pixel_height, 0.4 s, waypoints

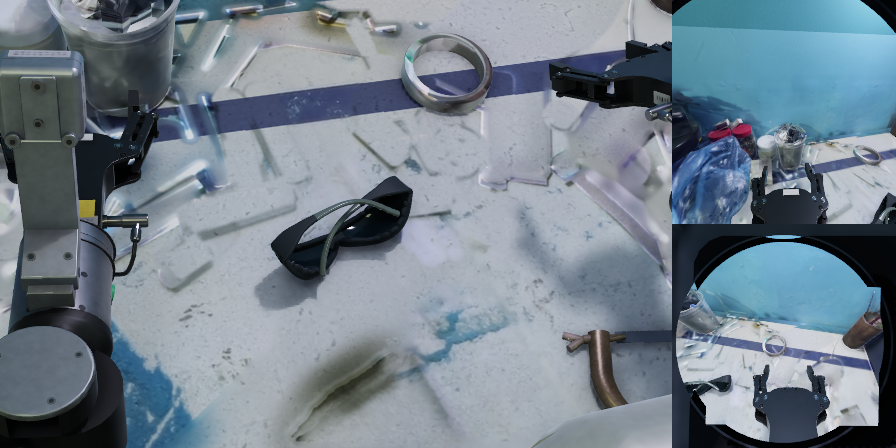R 298 599 531, -33 60 73, 92 3 40, 70. L -117 585 432, -10 27 96, 99 1 10, 70. Camera 754, 11 85 51, 99 -12 0

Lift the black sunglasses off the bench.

R590050173491481495486 L109141157493521503500
